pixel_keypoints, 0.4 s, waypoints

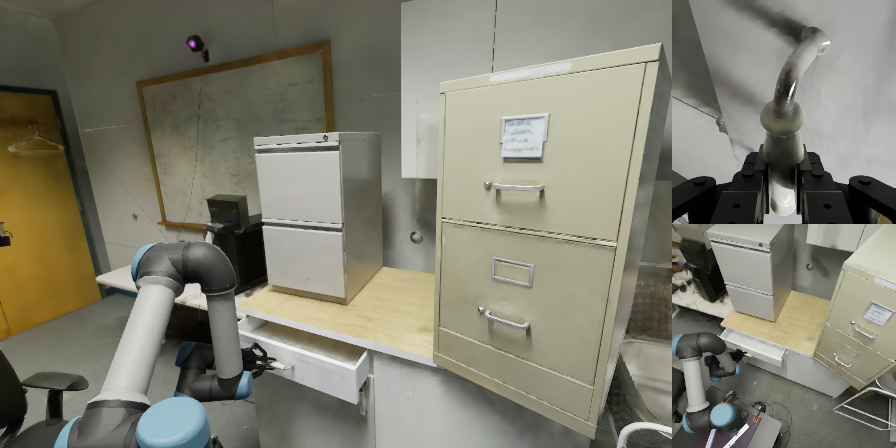R -226 486 1133, 89 27 38, 20 -96 22, 12. Camera 645, -5 -97 -24

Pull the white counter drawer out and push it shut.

R418681562450692561451684558
